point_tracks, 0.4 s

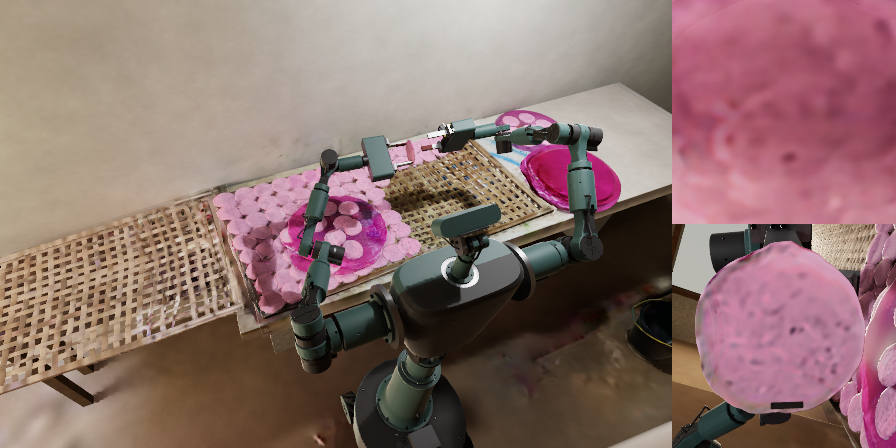R 321 -286 1374, -97 20 -9, -3 31 95, 79. L 244 -245 1359, 97 -20 12, -22 -93 29, 66. Camera 1182, 0 -65 -76
0: (460.3, 135.9, 1.385)
1: (431.5, 134.8, 1.327)
2: (424.4, 149.1, 1.421)
10: (373.3, 159.3, 1.345)
11: (403.3, 142.3, 1.371)
12: (410.2, 164.1, 1.347)

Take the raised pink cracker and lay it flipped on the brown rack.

0: (448.8, 142.2, 1.376)
1: (419.6, 141.1, 1.316)
2: (412.9, 155.2, 1.410)
10: (373.3, 159.3, 1.345)
11: (403.4, 142.6, 1.371)
12: (410.1, 163.8, 1.347)
